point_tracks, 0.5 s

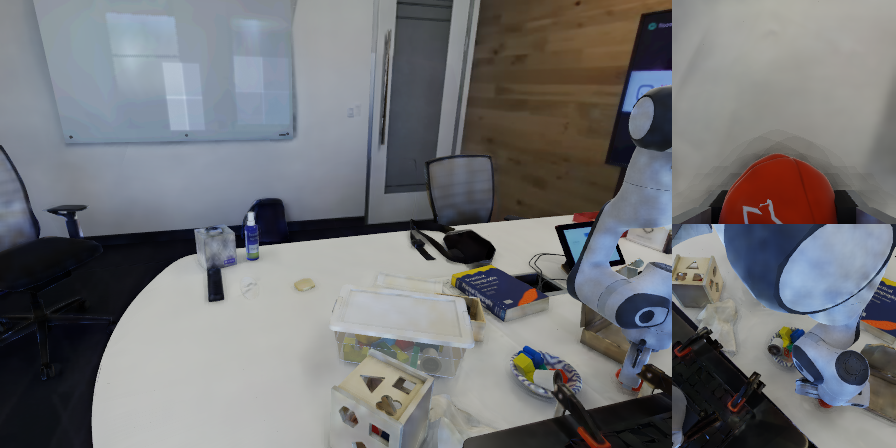R 694 359 895, -2 94 34, 71 -23 67, 48. Camera 660, 2 -94 -35
0: (646.1, 333.9, 0.854)
1: (628.0, 384.1, 0.872)
2: (633.5, 369.7, 0.918)

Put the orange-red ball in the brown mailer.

0: (660.9, 303.8, 0.857)
1: (635.1, 350.5, 0.888)
2: (642.8, 339.7, 0.927)
